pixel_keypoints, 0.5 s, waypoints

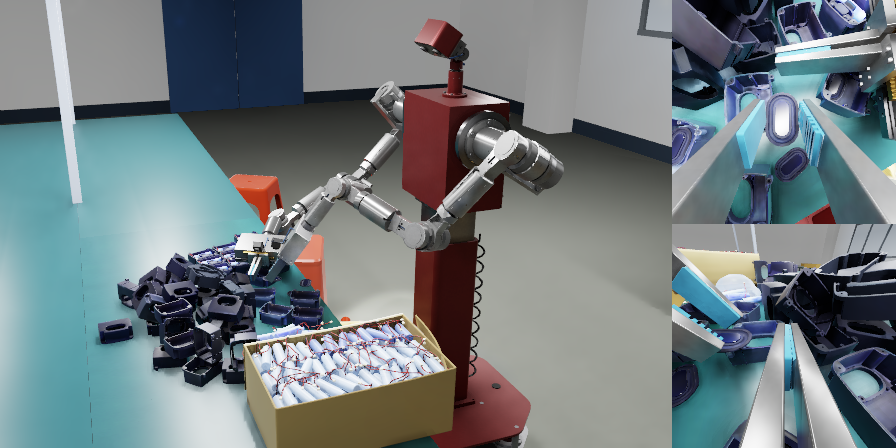R -226 138 1907, -16 55 -82, -99 -6 15, 0. L -169 132 1889, -57 75 33, 11 -34 94, 29. Camera 840, 0 -94 -34

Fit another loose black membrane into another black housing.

R428539496420578497413578497 L455526490431572485429581490
